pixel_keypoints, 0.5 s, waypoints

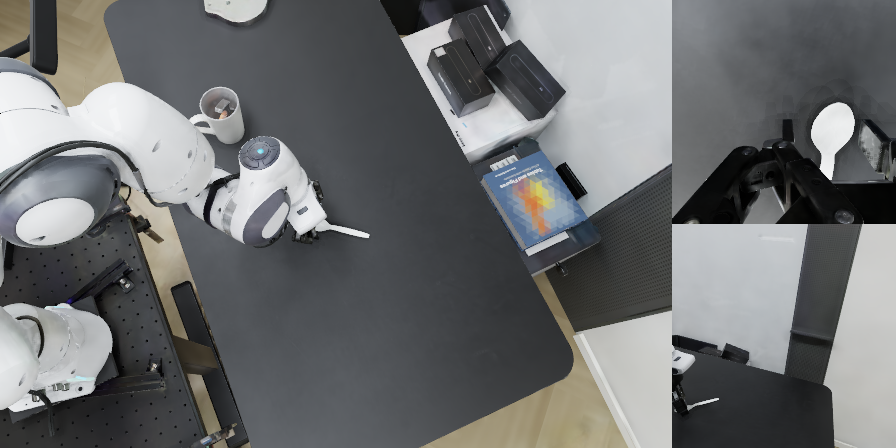R -43 2 1136, 23 35 91, 21 -93 30, 52. Camera 1103, 1 -31 -95

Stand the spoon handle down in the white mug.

R467471506479522506486482504
